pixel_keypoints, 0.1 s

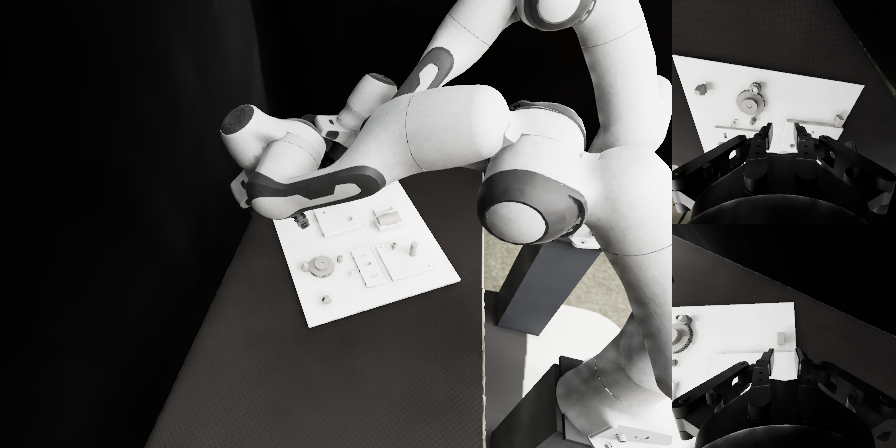R -55 -105 1178, -49 70 52, -31 -69 65, 29. L -84 -15 1021, 26 50 82, -47 -68 56, 29. Camera 890, 0 -66 -75

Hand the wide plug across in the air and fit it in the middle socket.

R499397500478458497472438500 L445444496463478495472498494
